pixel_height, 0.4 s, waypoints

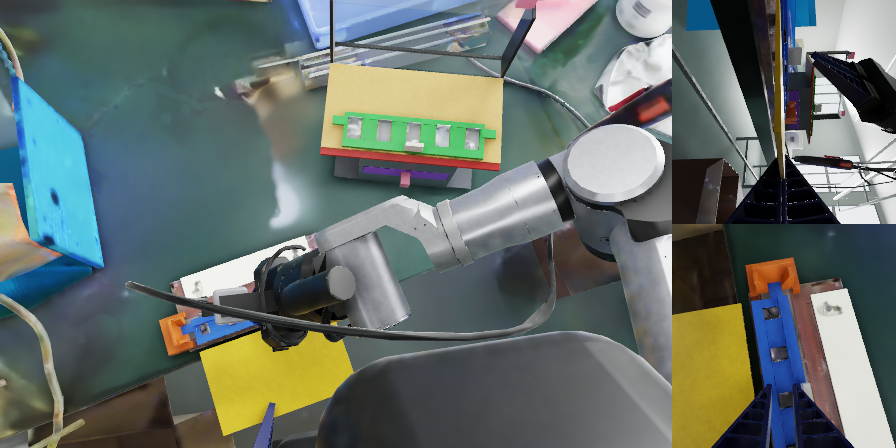R -125 846 77, -59 80 -9, -17 -1 99, 18. L -98 896 -64, 18 0 98, 0 -100 0, 3. Camera 919, 0 97 24, 100 0 0

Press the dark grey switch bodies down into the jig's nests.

R221327060499511502482 L270409022500500500497
